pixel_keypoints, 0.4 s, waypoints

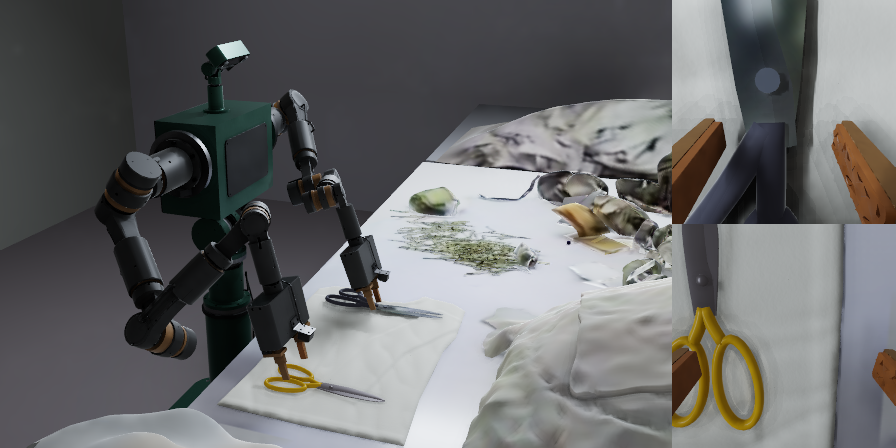R -79 262 1379, 24 94 24, -37 31 -87, 72. L 94 187 1779, 31 94 16, -31 26 -91, 43. Camera 815, 0 -94 -34

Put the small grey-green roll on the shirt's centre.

R443620501469687503448725500 L525534498536610495543596500
